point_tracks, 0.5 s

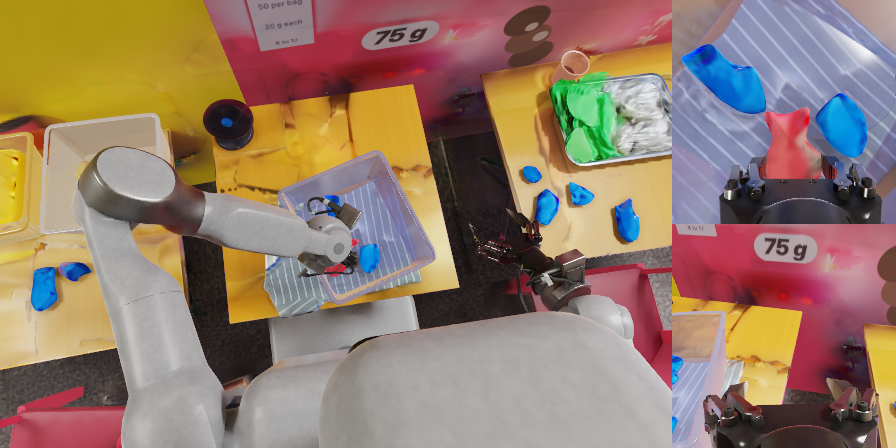R 329 -12 894, -31 -59 75, 92 -38 8, 88. L 15 81 1068, 12 17 98, 85 50 -19, 58. Camera 1129, 0 -23 -97
0: (525.9, 254.8, 0.805)
1: (467.1, 228.1, 0.890)
2: (512.0, 209.2, 0.899)
10: (336.0, 250.7, 0.951)
11: (354.8, 263.4, 1.061)
12: (329.0, 247.8, 1.075)

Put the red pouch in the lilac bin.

0: (525.9, 254.8, 0.805)
1: (467.1, 228.1, 0.890)
2: (512.1, 209.2, 0.899)
10: (335.3, 252.6, 0.965)
11: (350.7, 263.1, 1.077)
12: (331.6, 251.4, 1.088)
